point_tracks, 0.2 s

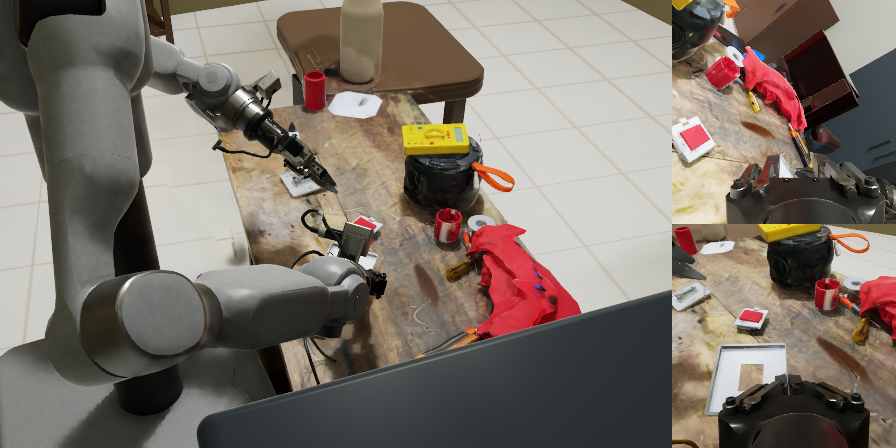R 58 88 1253, 22 0 98, 94 26 -21, 2. L -7 -69 1301, 75 63 -20, -3 -27 -96, 34. Camera 908, 0 -78 -62
0: (355.8, 280.0, 1.136)
1: (363.3, 272.9, 1.255)
2: (375.1, 276.4, 1.250)
10: (283.3, 145.3, 1.325)
11: (331.4, 181.1, 1.275)
12: (332.6, 190.6, 1.327)

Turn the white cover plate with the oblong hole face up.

0: (355.6, 274.3, 1.137)
1: (368.8, 260.0, 1.253)
2: (379.4, 264.3, 1.249)
10: (283.3, 145.2, 1.325)
11: (331.4, 181.0, 1.275)
12: (332.6, 190.6, 1.327)
